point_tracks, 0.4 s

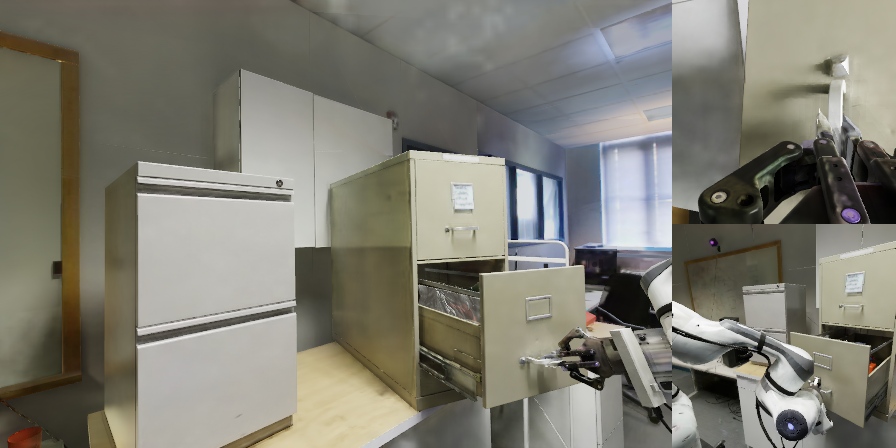R 507 323 773, -68 35 64, -16 -93 34, 12. Camera 536, -2 -100 2
0: (612.4, 355.6, 0.696)
1: (552.9, 367.6, 0.767)
2: (547.8, 353.3, 0.778)

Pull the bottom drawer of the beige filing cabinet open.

0: (660.2, 367.9, 0.621)
1: (587.6, 375.9, 0.695)
2: (583.8, 365.6, 0.702)
